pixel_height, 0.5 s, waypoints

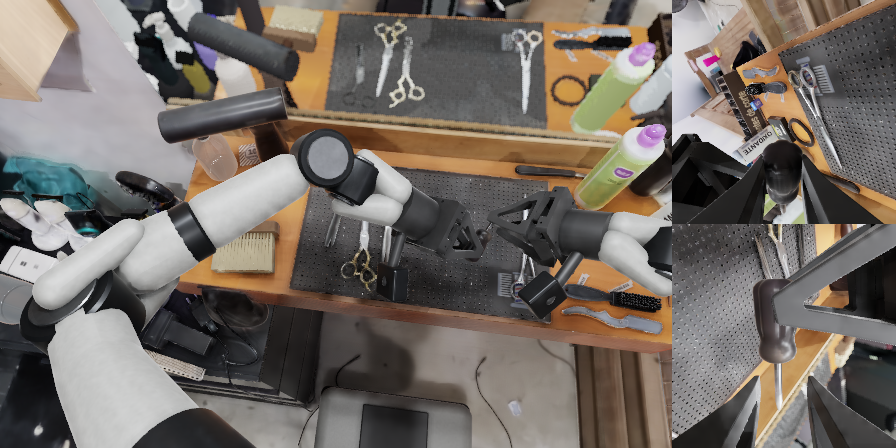R 184 571 238, -67 62 41, -54 -79 29, 29. L 141 585 209, 74 63 -21, -47 73 50, 22. Camera 726, -6 92 39, 100 7 0

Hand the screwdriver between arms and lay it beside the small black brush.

R494223145499501499498 L469248141500500500478
